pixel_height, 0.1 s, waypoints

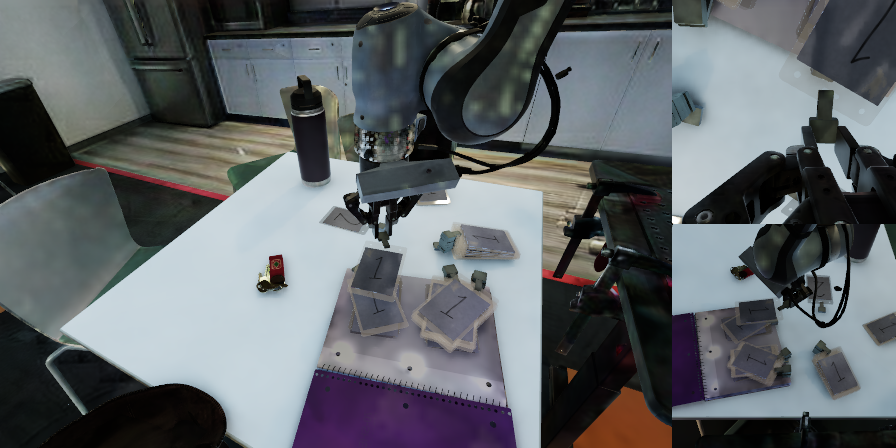R 57 383 472, 1 100 7, -99 2 -16, 20. Camera 467, -5 61 79, 100 7 0

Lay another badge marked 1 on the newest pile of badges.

R394207103501493498480
